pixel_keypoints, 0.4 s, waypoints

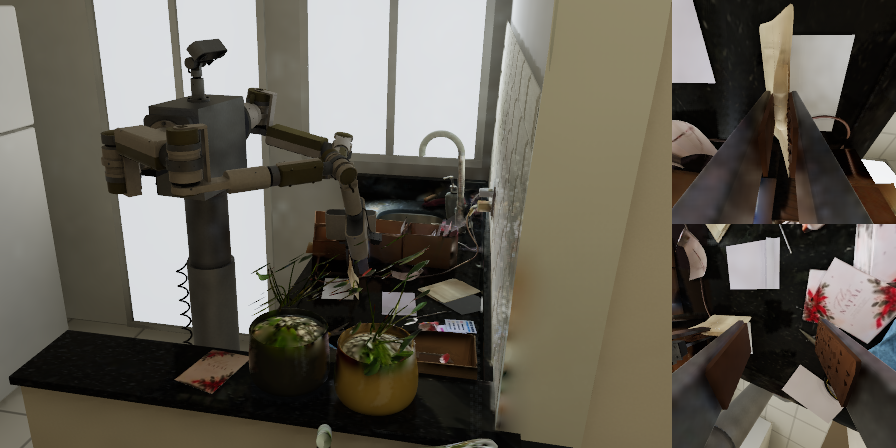R 76 102 1650, 17 73 66, -4 67 -74, 49. L 46 116 1908, 1 91 42, -100 -2 7, 9. Camera 872, 0 -94 -34

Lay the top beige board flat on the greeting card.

R521508500528542502528572498 L511505501507557501513558501
